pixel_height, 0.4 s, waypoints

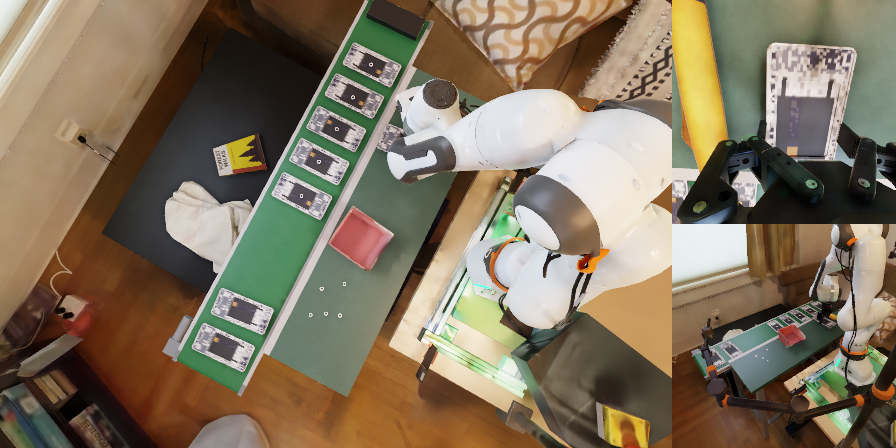R 208 1094 329, 1 100 -2, -39 -1 -92, 80. Camera 1407, 0 100 10, 100 0 0

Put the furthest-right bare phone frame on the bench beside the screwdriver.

R408145297502501502460
